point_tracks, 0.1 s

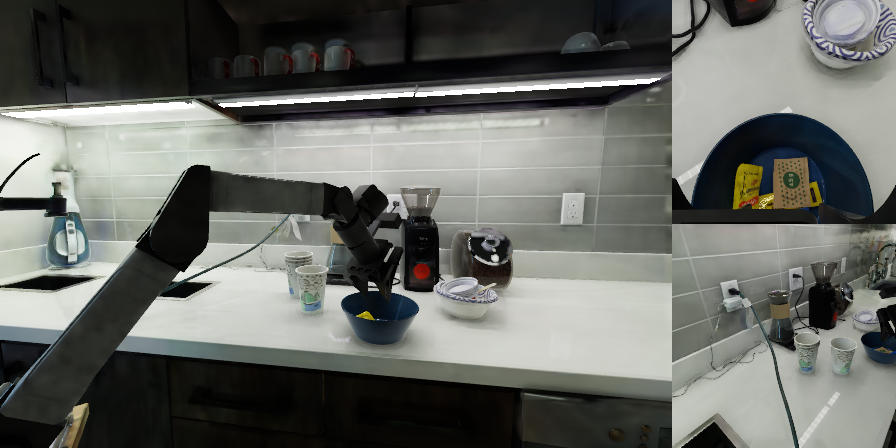R 88 160 607, 47 70 53, 72 3 -69, 58. Camera 315, -1 -99 -11
0: (351.7, 261.7, 0.543)
1: (361.8, 291.9, 0.634)
2: (390.6, 299.4, 0.580)

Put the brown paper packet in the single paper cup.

0: (362.9, 268.0, 0.559)
1: (373.2, 295.8, 0.648)
2: (400.1, 302.2, 0.599)
